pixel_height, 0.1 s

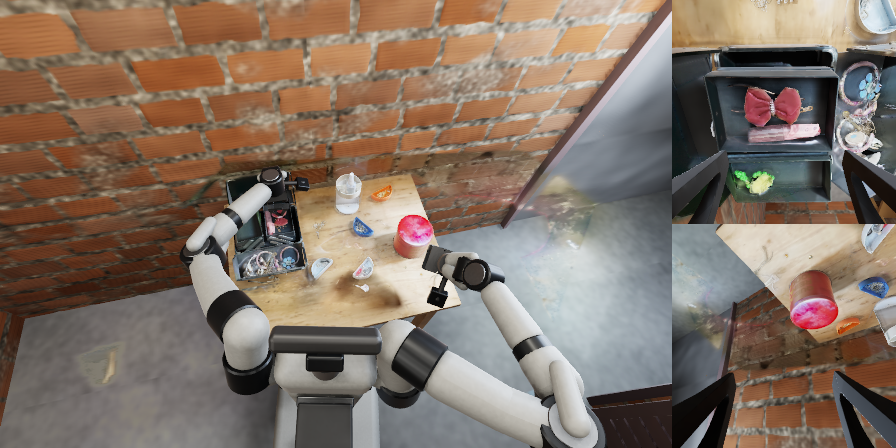R 310 880 414, 18 87 47, -93 0 37, 69. L -183 1009 692, 0 100 1, 20 1 -98, 82. Camera 1267, 1 85 52, 100 -1 0

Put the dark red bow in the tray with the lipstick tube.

done
